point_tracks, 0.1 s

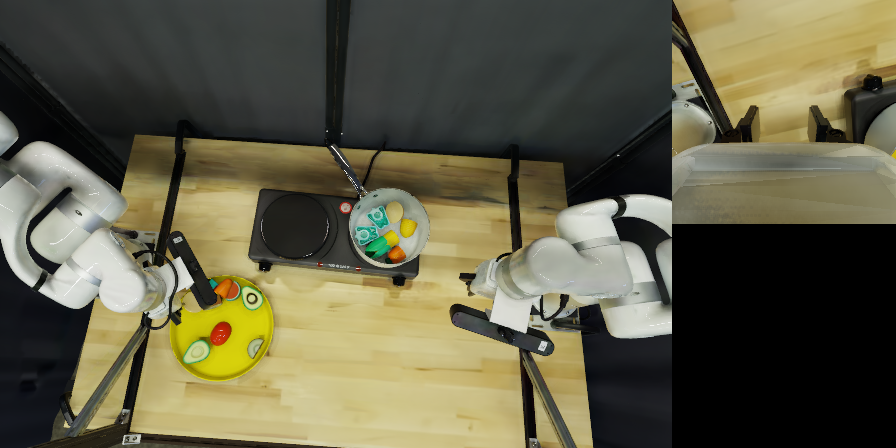R 308 143 884, -1 31 95, -94 -32 9, 46. L -391 164 1011, -10 18 98, -51 -85 10, 68. Camera 1084, 1 -31 -95
0: (507.4, 282.6, 0.770)
1: (500.3, 298.3, 0.881)
2: (469.3, 287.8, 0.888)
10: (154.8, 292.1, 0.894)
11: (162.3, 277.0, 1.016)
12: (179.9, 309.5, 1.006)

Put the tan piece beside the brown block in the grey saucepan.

0: (507.4, 282.6, 0.770)
1: (500.3, 298.3, 0.881)
2: (469.2, 287.8, 0.887)
10: (154.9, 292.0, 0.894)
11: (162.5, 277.1, 1.016)
12: (179.7, 309.1, 1.007)
